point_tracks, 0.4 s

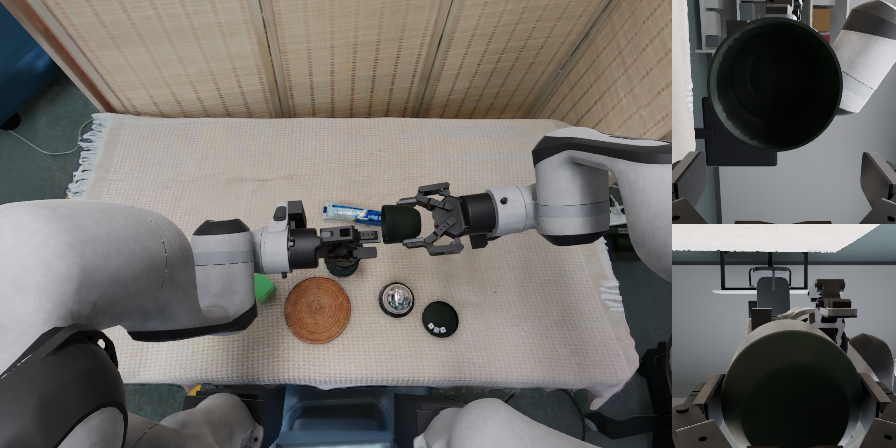R 132 -2 684, -99 13 9, 9 92 -37, 69. L 73 39 664, 100 -5 -1, -3 -37 -93, 85. Camera 876, -1 -37 -93
0: (470.0, 214.9, 0.673)
1: (401.9, 202.1, 0.700)
2: (409.2, 245.2, 0.667)
10: (310.5, 248.3, 0.665)
11: (377.6, 235.1, 0.616)
12: (373.4, 253.4, 0.713)

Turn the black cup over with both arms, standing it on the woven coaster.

0: (470.0, 215.0, 0.672)
1: (403.5, 211.4, 0.693)
2: (407.5, 235.2, 0.674)
10: (331.5, 240.2, 0.670)
11: (400.3, 227.3, 0.622)
12: (392.1, 246.4, 0.719)
